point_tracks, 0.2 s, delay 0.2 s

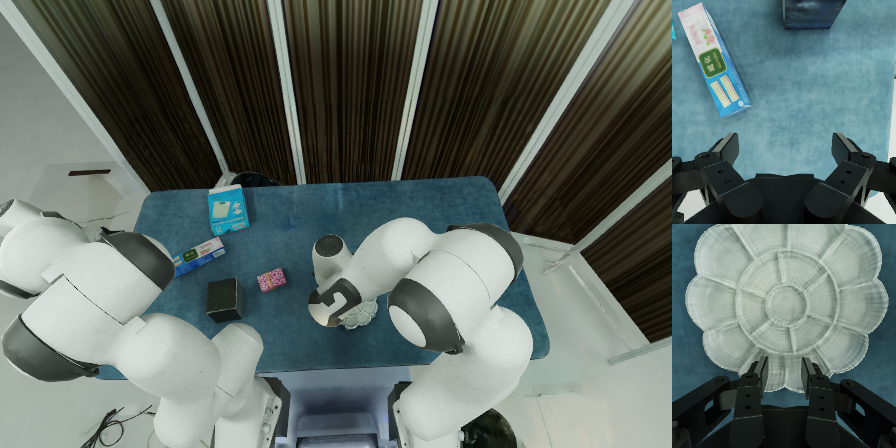R -11 234 1124, 2 56 83, -4 83 -56, 32. L -612 144 1006, 28 52 81, 12 81 -57, 85. Camera 1119, -2 -55 -84
0: (331.4, 281.6, 1.024)
1: (332.9, 289.9, 1.138)
2: (332.2, 305.3, 1.109)
10: (85.0, 255.6, 0.909)
11: (116.9, 291.5, 0.976)
12: (125.0, 258.5, 1.036)

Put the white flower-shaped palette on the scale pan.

0: (331.1, 282.7, 1.027)
1: (332.5, 290.7, 1.141)
2: (331.8, 306.2, 1.112)
10: (85.0, 255.6, 0.909)
11: (116.9, 291.4, 0.976)
12: (125.0, 258.4, 1.036)
